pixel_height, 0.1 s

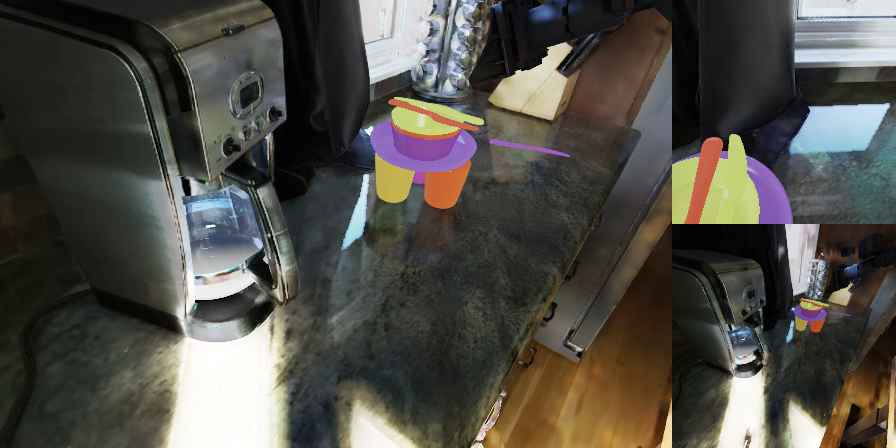R 247 200 674, -63 45 62, 70 -1 72, 44. Camera 411, 1 60 80, 100 -2 0

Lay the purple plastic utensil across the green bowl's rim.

R507089185505484501501
